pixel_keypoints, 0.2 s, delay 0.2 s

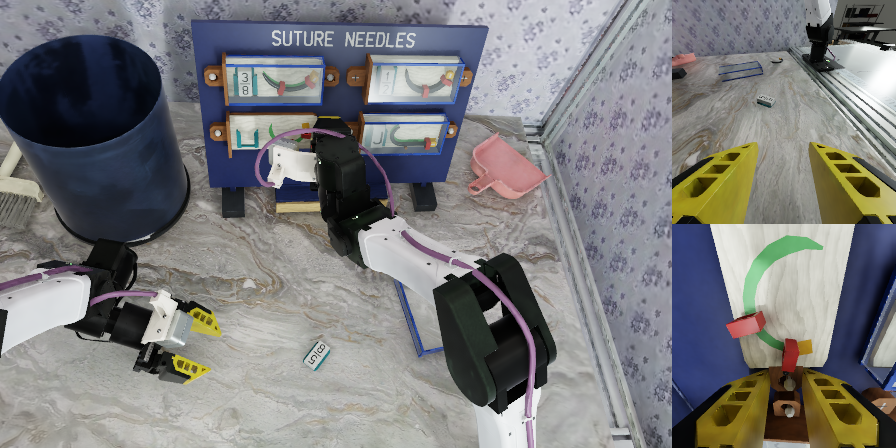R -16 -150 882, -13 -70 70, 9 -71 -70, 28. L -186 184 769, 88 38 29, -18 83 -53, 48. Camera 841, 11 -51 -85

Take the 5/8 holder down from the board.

R501434495491376490492350500 L291649500367721502380658498
